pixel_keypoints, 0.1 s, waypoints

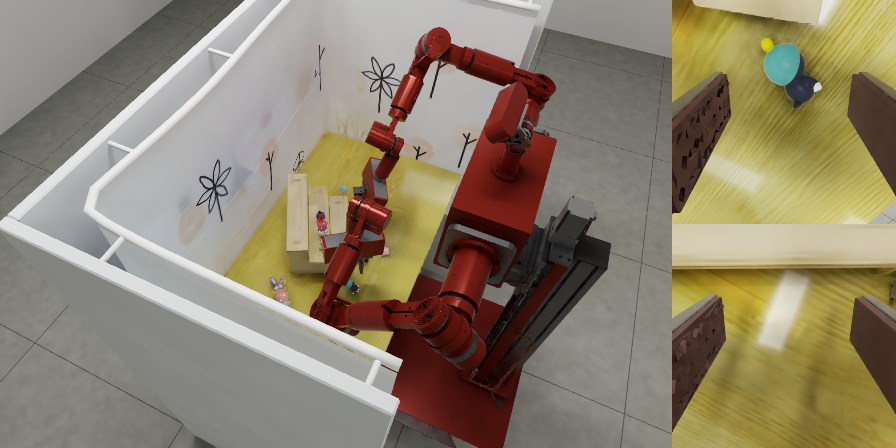R 75 -38 1548, -31 58 76, -3 -80 60, 53. L 45 136 1404, -1 59 80, 98 -15 12, 51. Camera 1302, 0 -59 -80

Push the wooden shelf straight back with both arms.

R534453511522500513521477509 L528527526536561522515563525
